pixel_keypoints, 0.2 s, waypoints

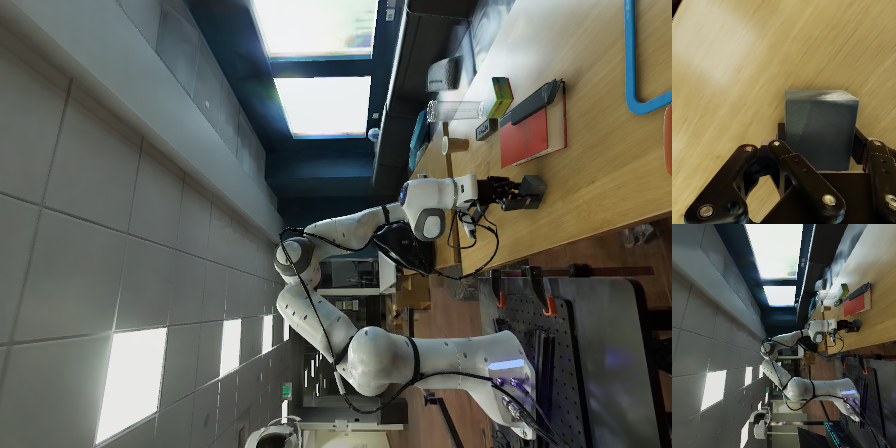R 529 -87 889, 100 -1 -4, 2 -62 79, 58. Camera 516, -100 1 4

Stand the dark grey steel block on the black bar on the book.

R626454501673459519667448483
